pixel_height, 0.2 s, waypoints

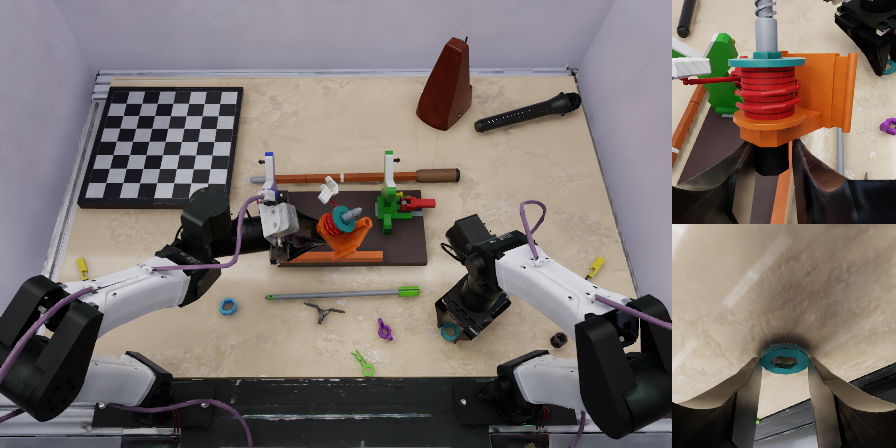R 200 941 294, -1 100 -3, 65 -2 -76, 35. L -36 799 417, 97 13 22, 20 17 -96, 25. Camera 957, -1 88 48, 100 1 0

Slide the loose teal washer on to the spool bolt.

R455321046502500500487 L319232158500499501488
